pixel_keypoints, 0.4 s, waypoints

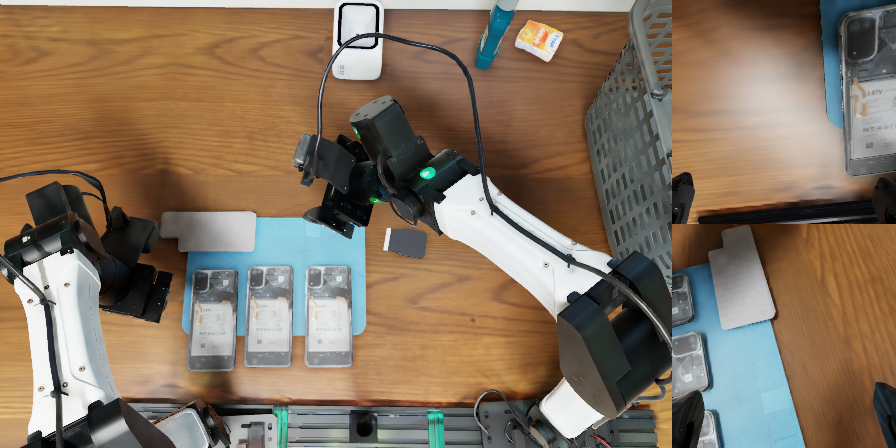R -26 -48 826, -68 6 73, 25 -92 30, 82. L -288 105 805, 1 32 95, 98 17 -7, 84. Camera 919, 0 -31 -95

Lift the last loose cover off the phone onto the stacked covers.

done
